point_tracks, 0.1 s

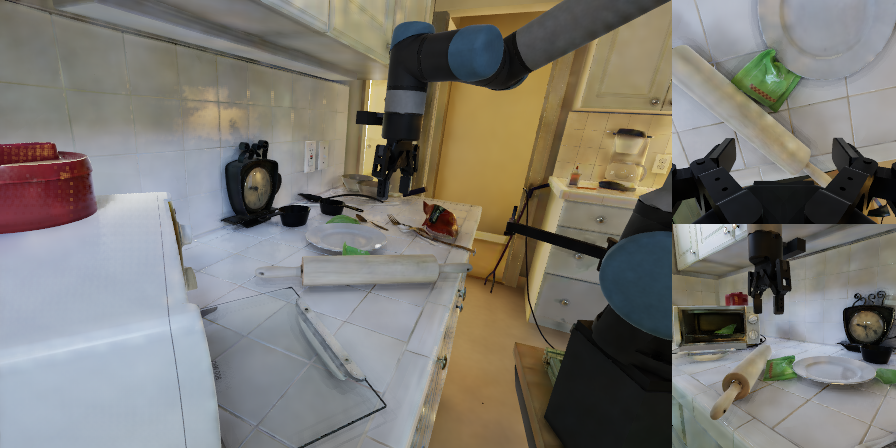R 118 -63 676, -7 95 30, 62 -20 76, 85. Camera 317, 6 -95 -31
0: (401.1, 132.9, 0.640)
1: (380.5, 196.8, 0.636)
2: (405.5, 190.4, 0.716)

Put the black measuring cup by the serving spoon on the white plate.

0: (390.0, 144.0, 0.710)
1: (371.7, 201.7, 0.706)
2: (394.8, 195.2, 0.787)
